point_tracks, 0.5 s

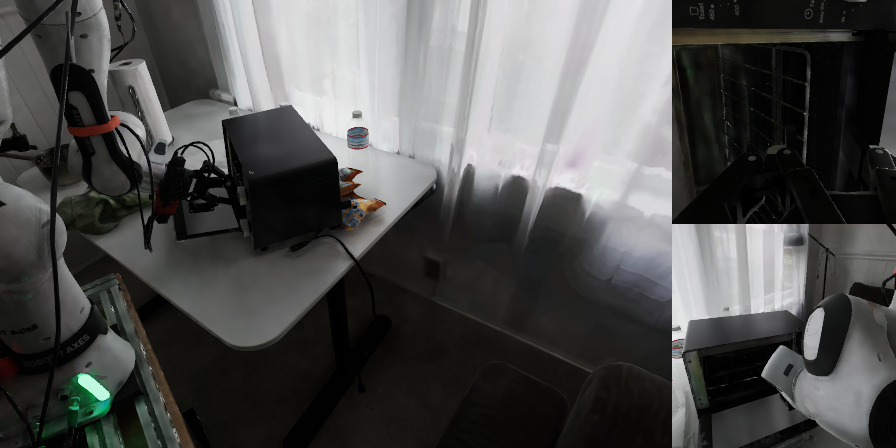R -259 -73 1002, 82 17 54, -43 81 40, 38. Camera 646, -7 -78 -62
0: (182.6, 183.9, 0.936)
1: (236.1, 185.0, 0.990)
2: (228.4, 204.4, 1.013)

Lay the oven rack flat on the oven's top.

0: (195.3, 184.3, 0.948)
1: (247.6, 184.3, 1.000)
2: (240.3, 203.6, 1.024)
